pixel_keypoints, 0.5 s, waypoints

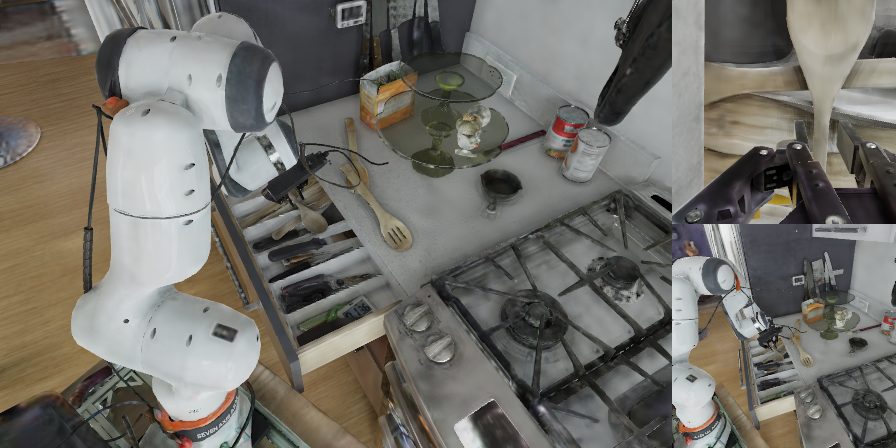R -106 -67 1211, 25 53 81, -79 59 -15, 26. Camera 779, 0 -66 -75

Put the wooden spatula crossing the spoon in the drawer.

R451360394477403404455425400
